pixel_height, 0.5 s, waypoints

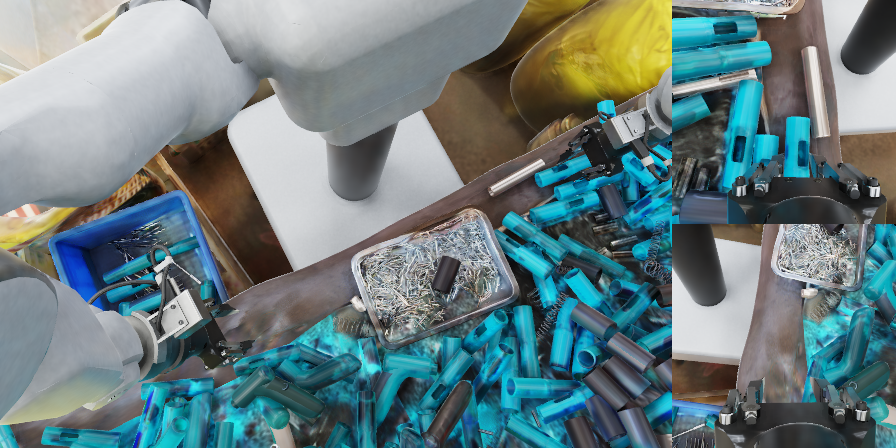R -142 844 -20, 36 93 8, 54 -14 -83, 51. L 409 953 254, -24 97 -10, -40 0 92, 28. Camera 973, 0 99 16, 100 0 0

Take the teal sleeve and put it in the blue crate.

R243327130500500500501 L560172027496500508472
